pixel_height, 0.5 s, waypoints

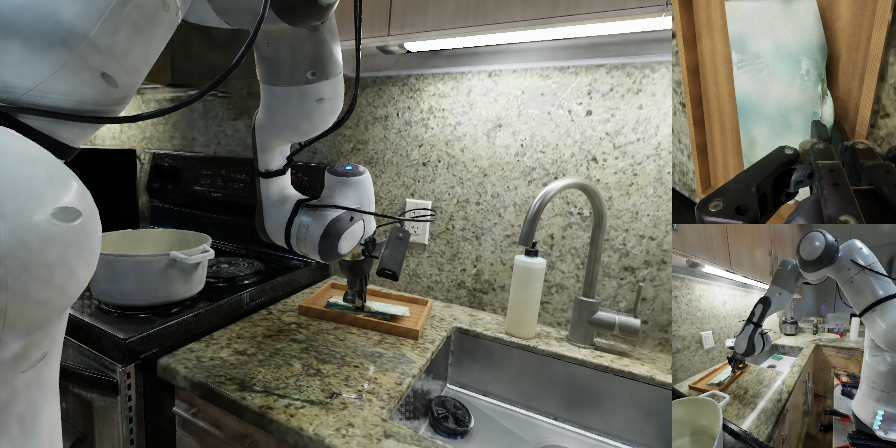R 72 338 838, 16 88 44, -30 47 -83, 9. Camera 377, 1 19 98, 100 -5 0

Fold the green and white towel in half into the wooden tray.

R361304039500500500521
